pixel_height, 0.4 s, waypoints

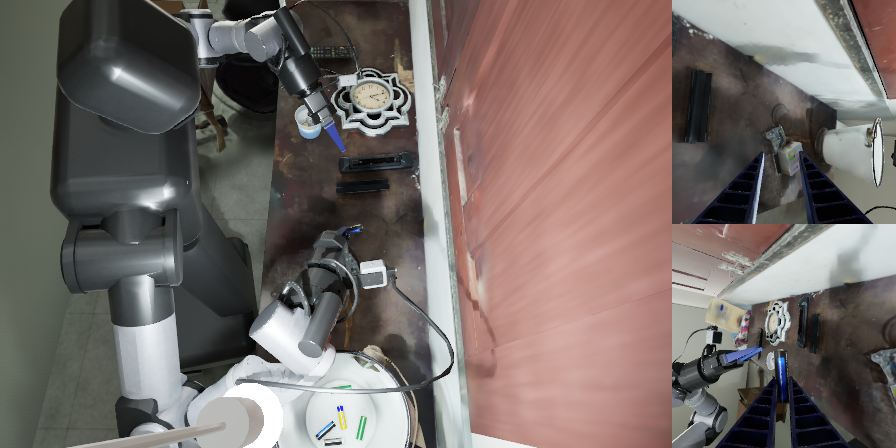R 21 800 307, 35 48 80, 14 82 -55, 14. L 14 876 554, 55 61 -58, 13 -74 -66, 36. Camera 1117, 0 93 38, 100 0 0

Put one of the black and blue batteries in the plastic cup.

R346183330530494513486 L337136314457497489499
